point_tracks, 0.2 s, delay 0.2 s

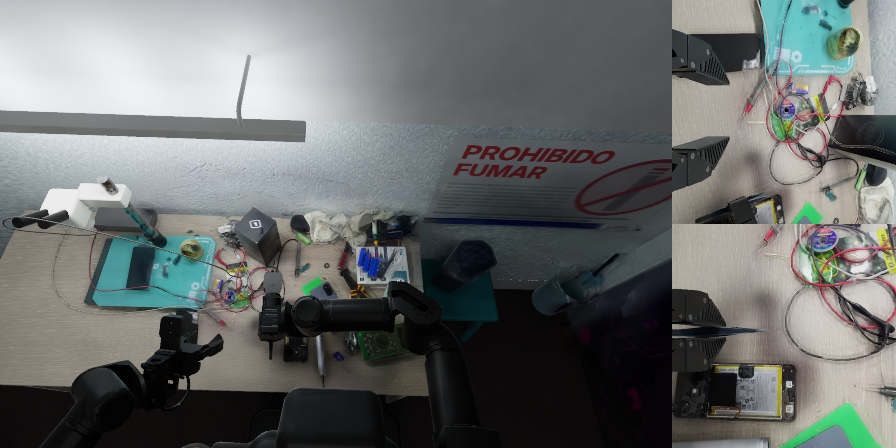R -191 333 1099, -20 48 85, 98 7 19, 12. L -355 311 1015, 4 -2 100, 99 12 -3, 59. Camera 1184, 2 -48 -88
0: (273.5, 326.6, 0.996)
1: (265.9, 336.5, 1.096)
2: (276.8, 336.6, 1.102)
10: (187.0, 354.2, 0.896)
11: (220.4, 339.7, 1.014)
12: (192.0, 336.0, 1.017)

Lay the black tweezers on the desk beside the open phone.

0: (272.7, 331.8, 1.025)
1: (267.3, 341.4, 1.125)
2: (274.0, 341.2, 1.129)
10: (187.1, 354.3, 0.895)
11: (220.6, 339.7, 1.014)
12: (191.8, 336.0, 1.017)
